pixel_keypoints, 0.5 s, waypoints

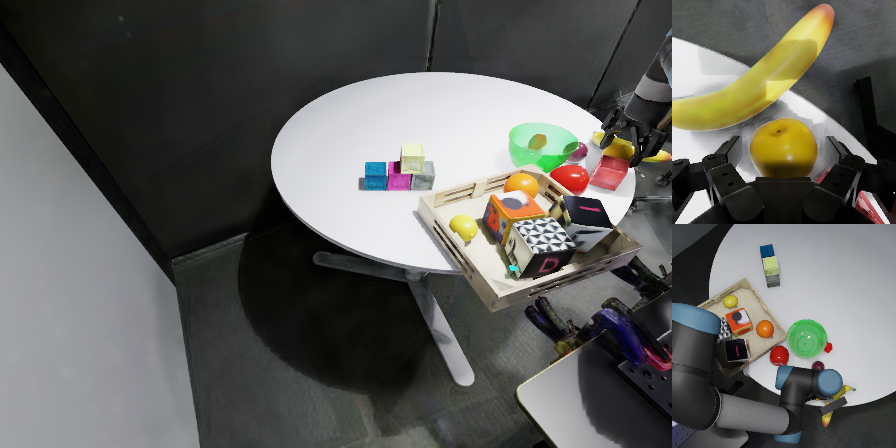R 713 -175 821, 8 70 71, 16 70 -70, 80. Camera 548, -8 -70 -71

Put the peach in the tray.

R808331500770389484788408518
